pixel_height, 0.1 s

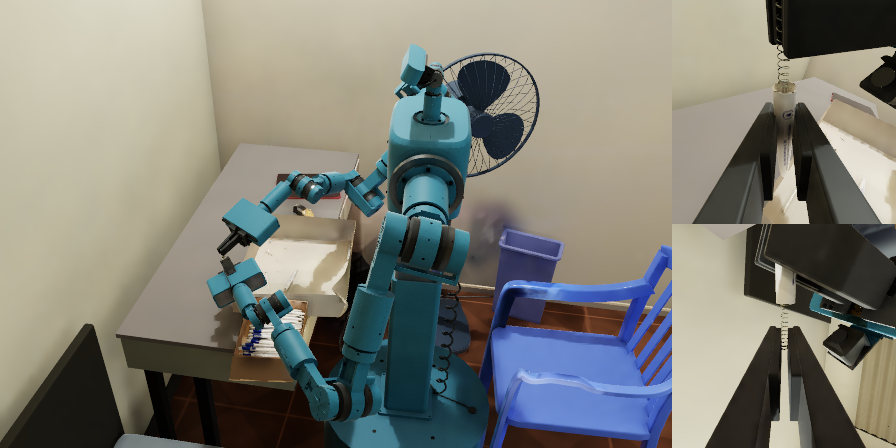R -310 1060 1426, -63 33 -70, 76 7 -65, 4. L -306 1113 1432, -37 14 92, 88 -27 39, 9. Camera 1290, 0 56 83, 100 0 0

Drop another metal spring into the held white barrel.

R224251221501500500496 L227263177500500500491
